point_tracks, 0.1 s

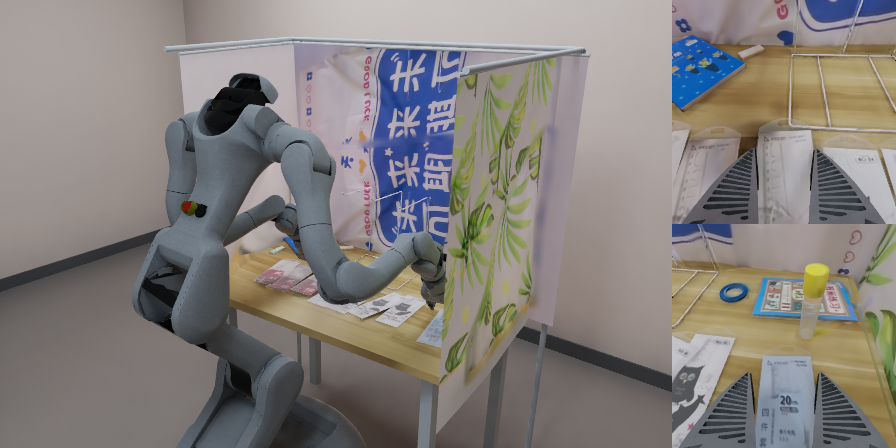R 345 266 1835, 30 53 79, 88 16 -45, 83. L -34 171 2125, 33 56 76, 84 19 -51, 71. Camera 915, 0 -94 -34
0: (440.7, 292.6, 1.740)
1: (431.3, 305.8, 1.858)
2: (463.2, 313.4, 1.812)
10: (314.5, 254.0, 2.034)
11: (337.2, 274.4, 2.102)
12: (316.0, 268.6, 2.148)

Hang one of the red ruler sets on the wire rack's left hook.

0: (440.8, 292.6, 1.740)
1: (431.4, 305.9, 1.858)
2: (463.1, 313.3, 1.812)
10: (321.5, 249.2, 2.045)
11: (343.7, 269.7, 2.112)
12: (323.8, 264.1, 2.158)
